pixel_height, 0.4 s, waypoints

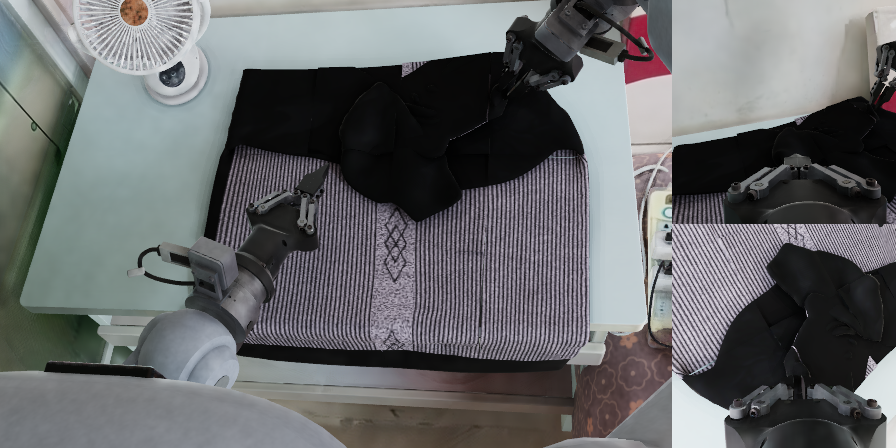R 71 771 594, -41 90 17, -73 -43 53, 9. L -152 765 505, 44 23 87, 89 0 -45, 0. Camera 891, -16 86 48, 98 18 0

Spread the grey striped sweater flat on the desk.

R502095121500500500491 L372173106500501500500
